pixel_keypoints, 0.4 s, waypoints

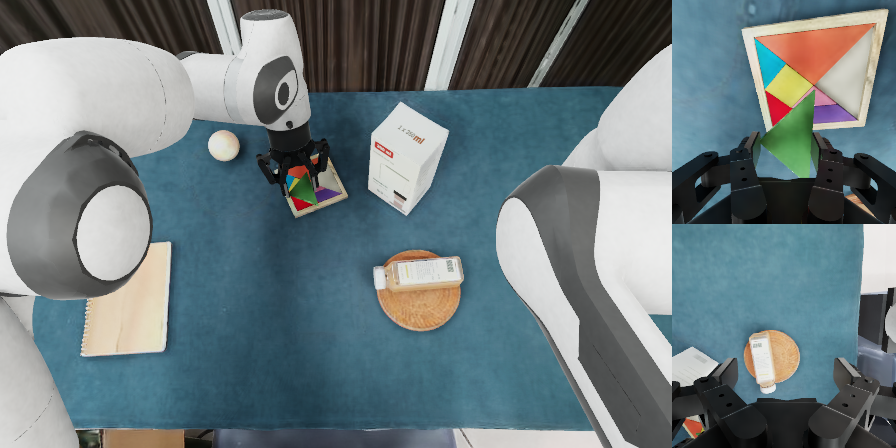R 254 35 585, 3 40 91, -5 91 -40, 85. L -71 -75 917, 10 71 70, 96 -25 12, 45. Camera 871, -2 -41 -91

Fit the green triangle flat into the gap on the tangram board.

L467345521489419513470429516
